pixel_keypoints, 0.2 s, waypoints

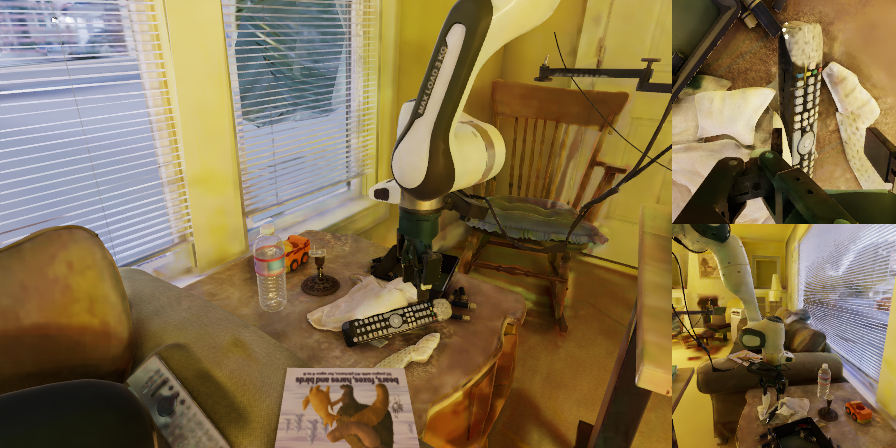R 150 120 799, 2 93 37, 24 35 -90, 63. Camera 544, -1 -91 -40

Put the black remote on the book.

R578523522567591520584622530
